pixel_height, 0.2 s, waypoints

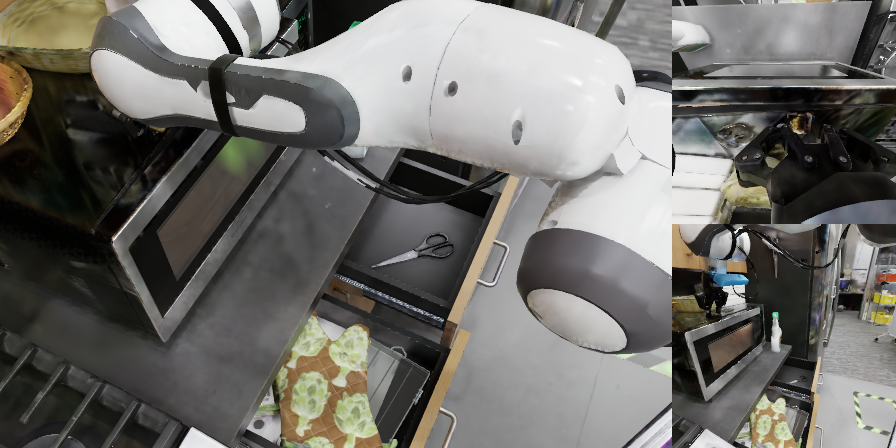R -236 637 582, -22 97 13, -49 0 -87, 44. Camera 964, 0 83 55, 100 0 0

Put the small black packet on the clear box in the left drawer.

R153121326500500500460
